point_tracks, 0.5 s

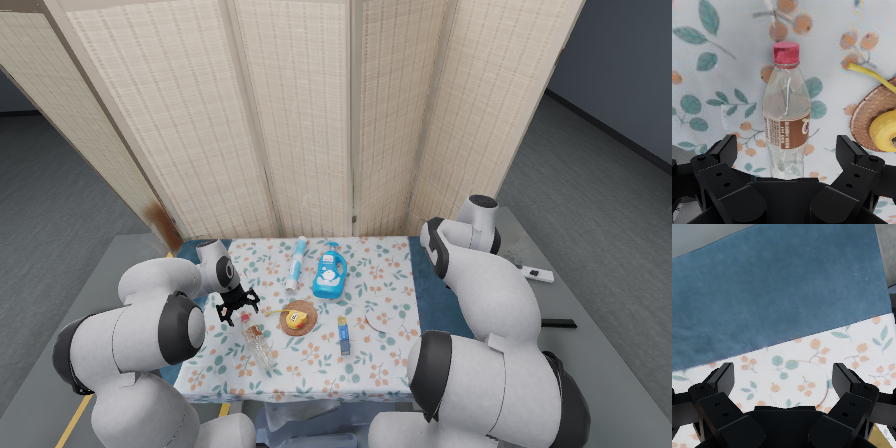R 382 172 958, 3 71 71, -35 67 -66, 85. L -338 346 1061, 22 87 43, 83 -40 38, 85. Camera 1110, -3 -71 -71
0: (460.5, 252.7, 0.873)
1: (451.8, 263.6, 0.993)
2: (449.0, 288.4, 0.924)
10: (232.2, 292.7, 1.009)
11: (257.9, 310.3, 1.081)
12: (230.8, 325.3, 1.041)

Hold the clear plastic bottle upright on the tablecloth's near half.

10: (239.3, 307.7, 1.037)
11: (264.1, 323.3, 1.110)
12: (238.2, 338.9, 1.070)
